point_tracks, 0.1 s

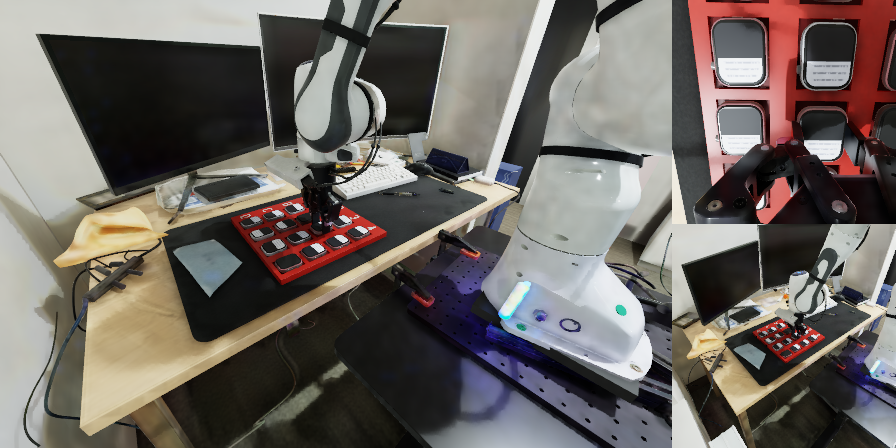R -38 3 651, -1 86 51, -61 -41 68, 40. Camera 368, 1 -86 -52
0: (319.6, 179.6, 0.590)
1: (327.8, 230.3, 0.631)
2: (314.1, 220.3, 0.672)

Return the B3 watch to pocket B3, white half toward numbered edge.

0: (318.8, 181.0, 0.592)
1: (325.4, 230.4, 0.637)
2: (314.7, 222.4, 0.670)
